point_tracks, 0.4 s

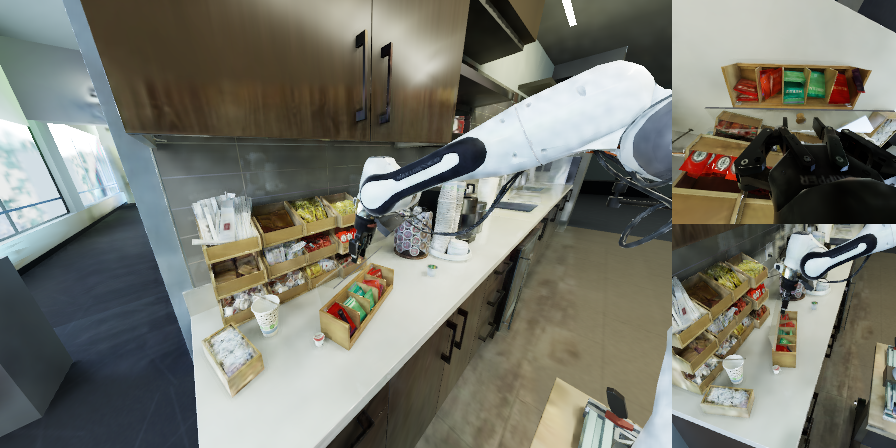R 81 118 697, -13 90 42, -59 27 -76, 51. Camera 545, -4 -95 -31
0: (365.0, 227.0, 0.646)
1: (363.3, 253.1, 0.724)
2: (353.5, 261.0, 0.670)

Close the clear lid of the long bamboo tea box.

0: (366.2, 228.7, 0.644)
1: (364.3, 254.6, 0.722)
2: (354.6, 262.7, 0.668)
